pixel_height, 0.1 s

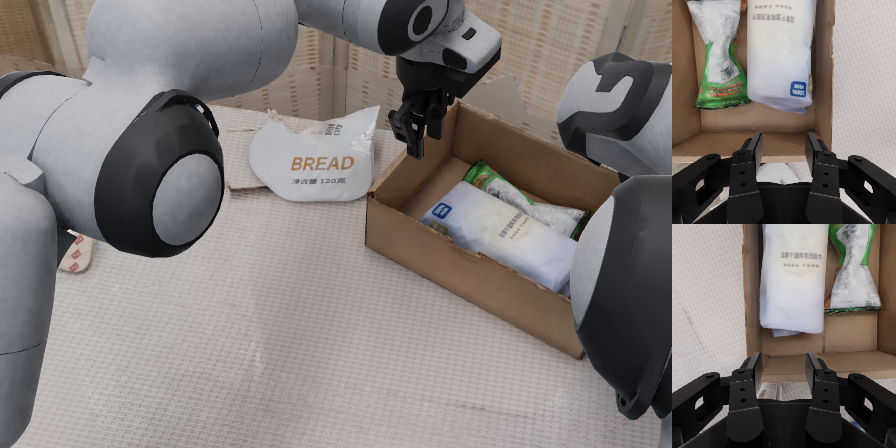R 334 791 646, -14 99 10, 59 1 81, 39. L 120 785 811, 7 100 -4, -60 1 -80, 39. Camera 991, 0 77 64, 100 0 0

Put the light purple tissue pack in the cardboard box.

R623219240500501501540 L424118245499500500541
